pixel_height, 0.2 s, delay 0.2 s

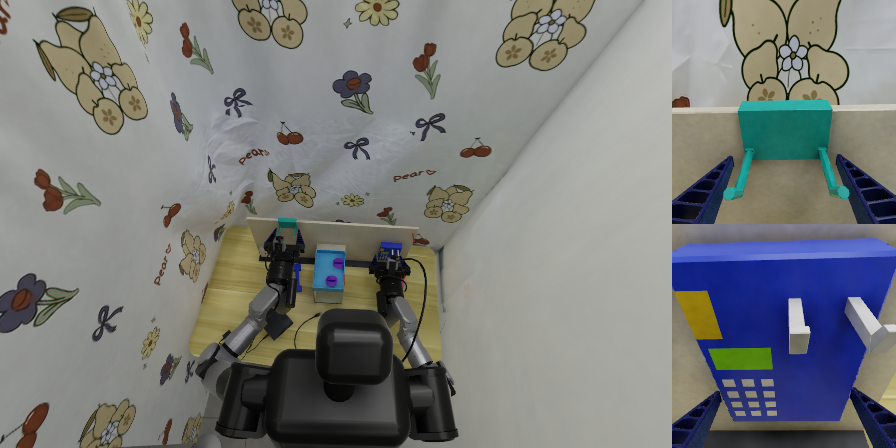R 251 1314 643, 3 27 96, 100 0 -3, 103. L -163 1137 665, 5 3 100, 100 0 -5, 85. Camera 1413, 2 85 52, 100 -2 0

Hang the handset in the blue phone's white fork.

R388259103500500500499 L287234276500500500501
